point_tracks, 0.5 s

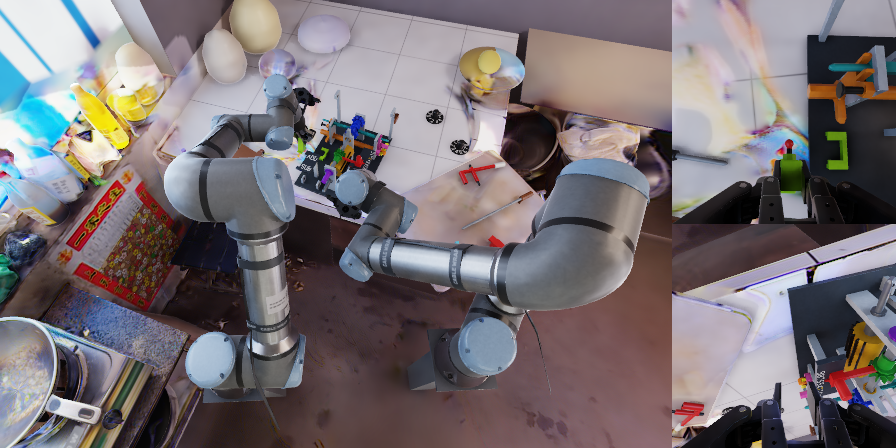R 104 -131 1101, 23 -17 96, -83 -55 10, 29. L -119 -299 1278, 13 24 96, 90 37 -22, 21. Camera 1068, -2 -47 -89
0: (364.0, 183.3, 0.986)
1: (376.8, 185.4, 1.099)
2: (363.3, 176.7, 1.104)
10: (293.9, 122.3, 1.163)
11: (307.3, 141.4, 1.274)
12: (297.2, 137.7, 1.283)

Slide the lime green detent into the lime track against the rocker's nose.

0: (364.0, 183.3, 0.986)
1: (376.8, 185.4, 1.099)
2: (363.2, 176.6, 1.104)
10: (296.0, 125.9, 1.163)
11: (308.6, 139.8, 1.278)
12: (303.6, 138.0, 1.282)
